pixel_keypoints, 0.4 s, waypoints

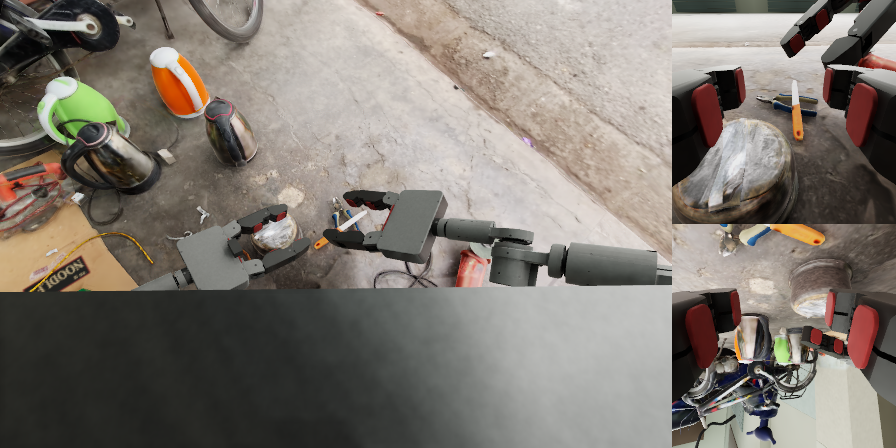R 13 -20 913, -74 -9 67, -43 82 -37, 106. L -120 10 896, 81 -39 44, 54 78 -30, 106. Base. Camera 979, 0 -41 -91

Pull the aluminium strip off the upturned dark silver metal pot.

R539495500 L418532500468530501447482498 B506517522
